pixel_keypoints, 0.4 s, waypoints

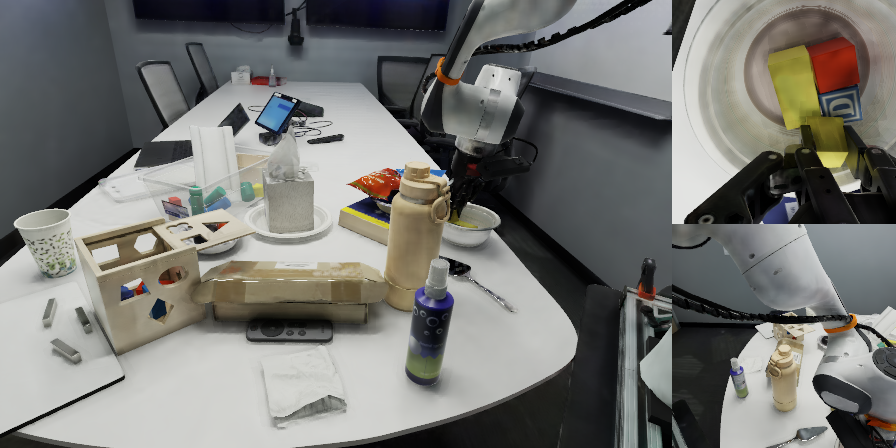R 285 -25 972, -13 83 54, -86 18 -48, 27. Camera 450, 3 -90 -44

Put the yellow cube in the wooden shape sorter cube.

R640359435626434430620434441
